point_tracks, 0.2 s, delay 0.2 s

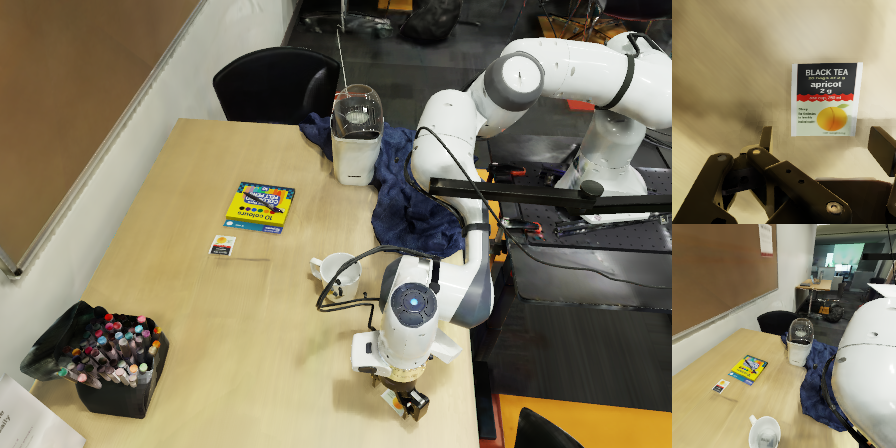R 111 349 980, -1 67 74, 65 56 -51, 81. Camera 975, 0 -68 -74
0: (398.0, 371.8, 0.891)
1: (374.3, 380.6, 1.005)
2: (410.3, 418.4, 0.954)

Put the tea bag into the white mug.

0: (398.1, 374.7, 0.896)
1: (375.1, 383.3, 1.010)
2: (411.2, 420.4, 0.959)
